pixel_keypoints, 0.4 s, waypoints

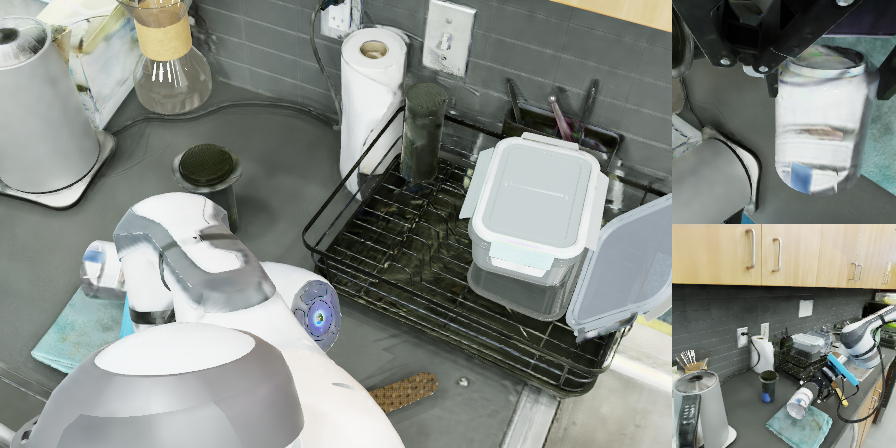R -228 67 1021, -62 -5 78, -15 99 -5, 72. Camera 918, 0 -65 -76

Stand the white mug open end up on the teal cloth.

R368615530326560525317618528
